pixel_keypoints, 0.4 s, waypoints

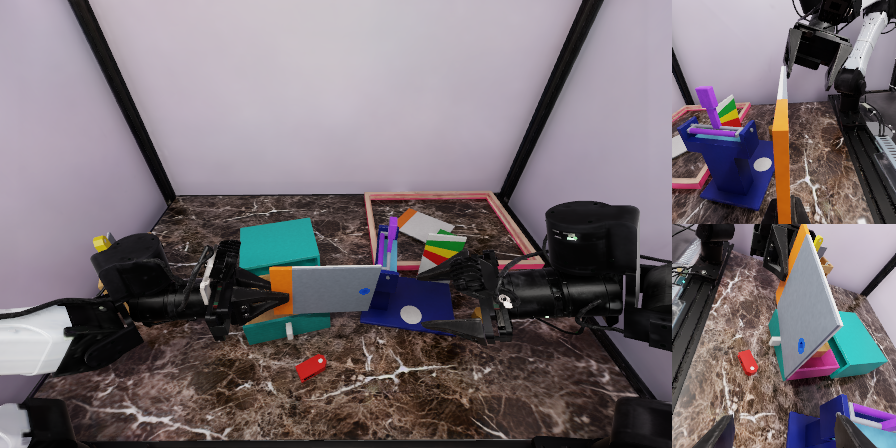R 129 104 398, -89 17 41, 5 -88 47, 60. L -82 105 426, 99 -2 11, 9 69 -72, 5. Camera 581, -1 -76 -65

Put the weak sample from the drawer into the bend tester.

R676614529580661518575577487 L367617489451627470452605454
